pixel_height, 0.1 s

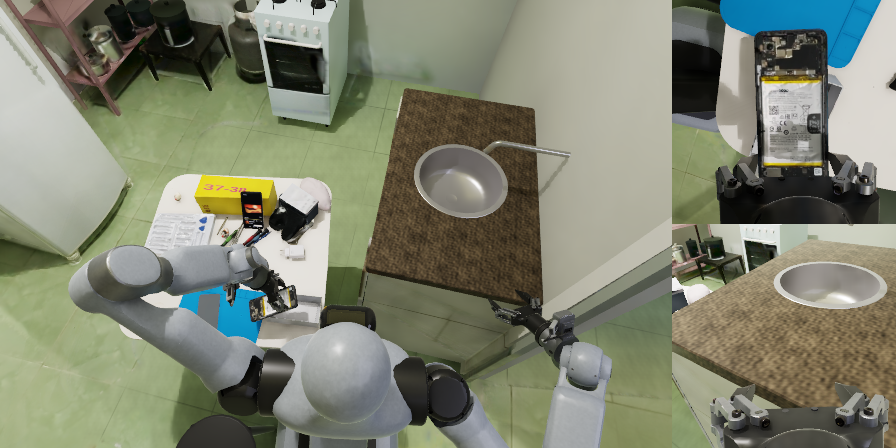R 497 1073 401, -24 57 79, 96 0 29, 90. L -157 1183 430, 33 94 3, -22 5 97, 79. Camera 1311, 0 86 52, 100 0 0

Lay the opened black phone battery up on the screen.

L300299131504526493459
